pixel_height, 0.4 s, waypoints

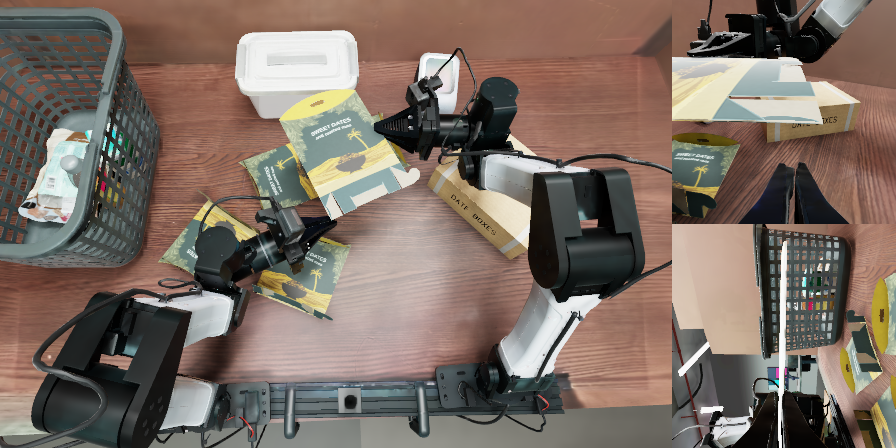R 78 589 379, -100 0 3, 0 100 -2, 1. L -11 623 217, 90 3 44, 44 -4 -90, 0. Camera 792, 0 94 33, 100 0 0

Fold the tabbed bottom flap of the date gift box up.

R381129203500500500499 L340209209504500499500
